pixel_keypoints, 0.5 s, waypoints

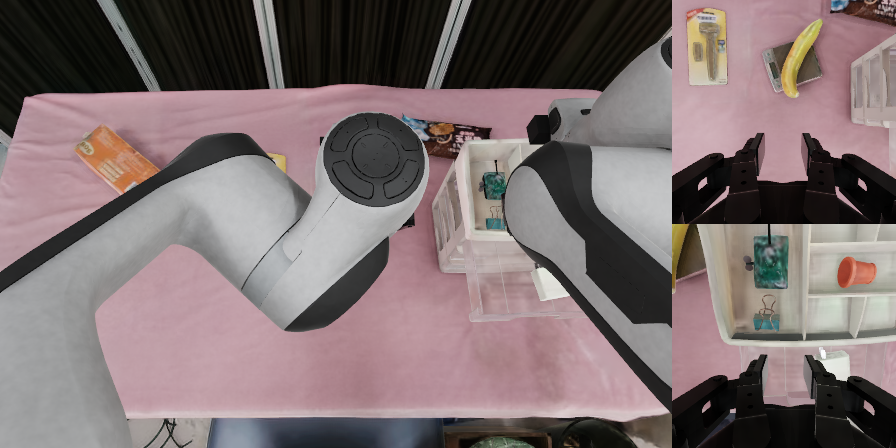R 279 2 629, 0 38 92, 100 0 0, 33. L 32 3 615, 2 15 99, 100 -2 -1, 34. Camera 849, 0 -37 -93

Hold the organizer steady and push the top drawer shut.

R788674425724662451738661451 L656385552645425543606426540
